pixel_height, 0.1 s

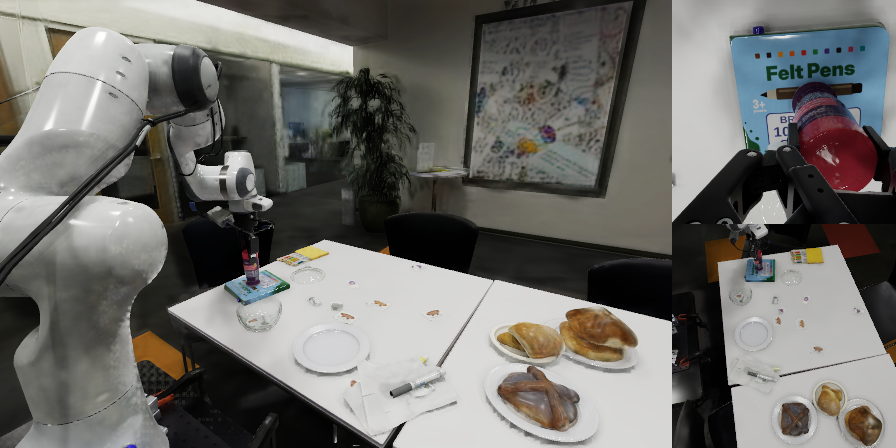R -297 421 1016, 0 100 0, -55 0 84, 50. Camera 534, -1 29 96, 100 3 0

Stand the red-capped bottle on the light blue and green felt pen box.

R250259110499500500538
